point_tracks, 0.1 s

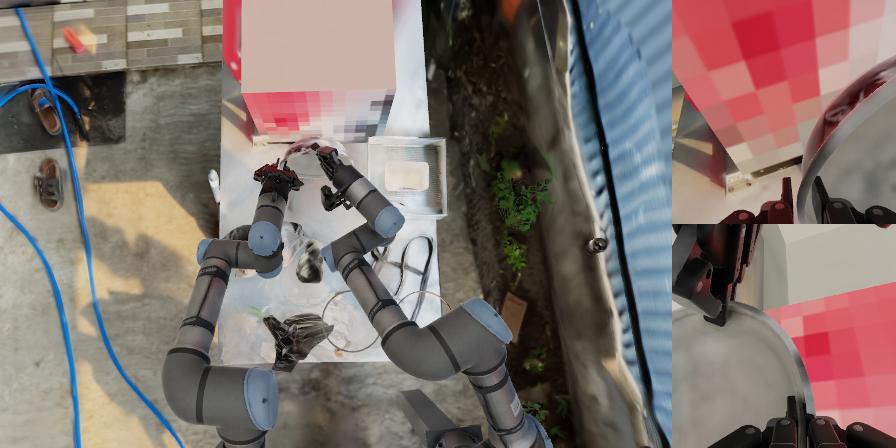R -56 -208 1319, -63 -68 37, -1 -47 -88, 7. L -157 -175 1385, 6 -70 71, 96 24 15, 18. Camera 1468, 0 -17 -99
0: (343.6, 176.4, 1.274)
1: (316.0, 151.3, 1.330)
2: (315.5, 145.3, 1.307)
10: (275.1, 190.8, 1.300)
11: (287.9, 165.3, 1.388)
12: (274.9, 161.8, 1.382)

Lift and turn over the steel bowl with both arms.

0: (343.6, 176.5, 1.275)
1: (315.8, 150.7, 1.328)
2: (315.5, 146.2, 1.310)
10: (275.6, 188.9, 1.303)
11: (285.3, 162.7, 1.389)
12: (278.5, 160.9, 1.386)
